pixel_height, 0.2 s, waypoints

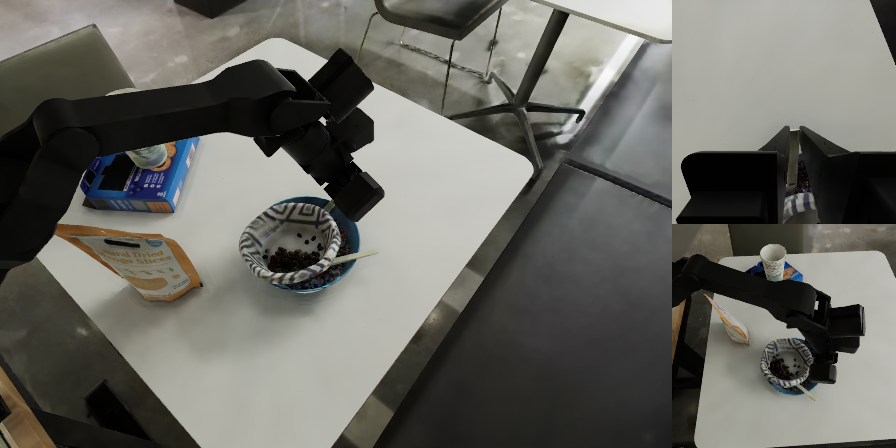R 16 474 408, 37 89 27, 58 0 -82, 7. Camera 572, 0 82 57, 100 0 0

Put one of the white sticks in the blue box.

R354170123505500493493
